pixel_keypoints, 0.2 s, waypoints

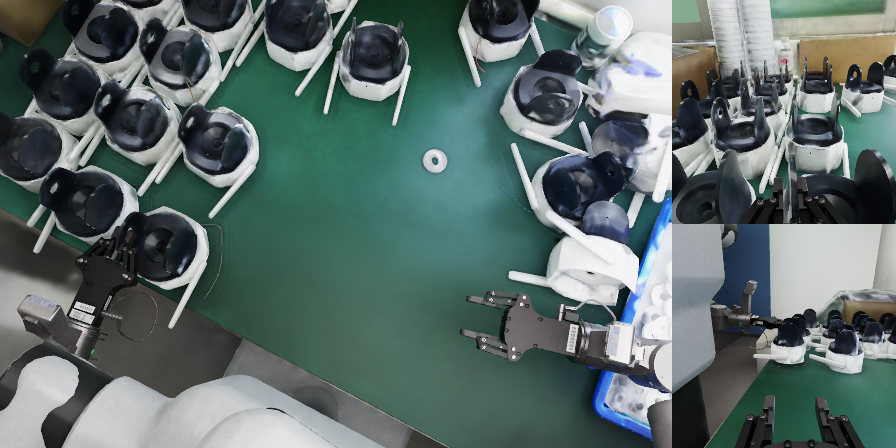R 186 126 774, -97 -23 4, 23 -95 21, 38. L -318 17 857, 33 -90 28, 94 32 -7, 12. Camera 965, 0 -21 -98

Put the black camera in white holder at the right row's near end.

R723669499632673499640605501 L257623512298514512287508511
